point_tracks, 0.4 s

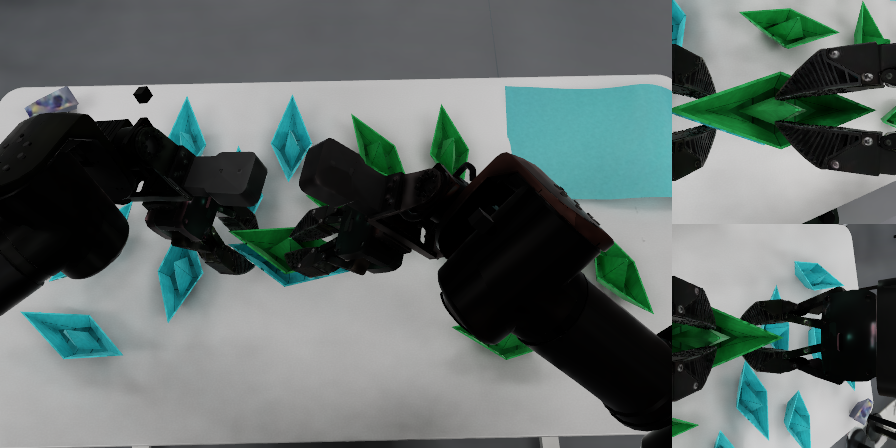R -50 29 733, -65 17 74, 22 -89 39, 17. L -114 39 786, 40 45 80, -22 89 -40, 23. Camera 857, 0 -42 -91
0: (361.8, 232.6, 0.644)
1: (291.4, 261.6, 0.726)
2: (299.0, 234.2, 0.740)
10: (195.9, 210.9, 0.691)
11: (245.0, 268.8, 0.778)
12: (253.9, 239.1, 0.795)

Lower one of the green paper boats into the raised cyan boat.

0: (360.6, 234.2, 0.648)
1: (291.0, 262.0, 0.730)
2: (297.9, 237.1, 0.743)
10: (196.0, 210.8, 0.690)
11: (245.4, 267.4, 0.778)
12: (253.5, 240.3, 0.794)
